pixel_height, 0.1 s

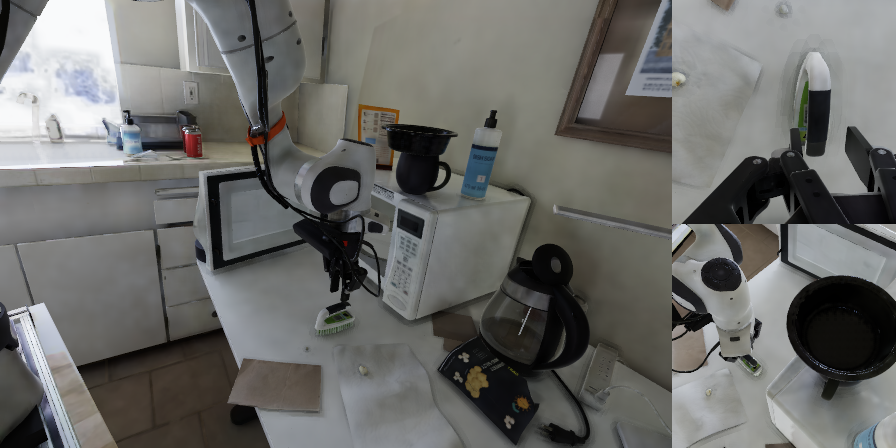R 47 435 651, 0 100 0, -59 0 81, 38. Camera 540, 3 38 93, 100 -9 0

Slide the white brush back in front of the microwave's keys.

R339305067500504500516
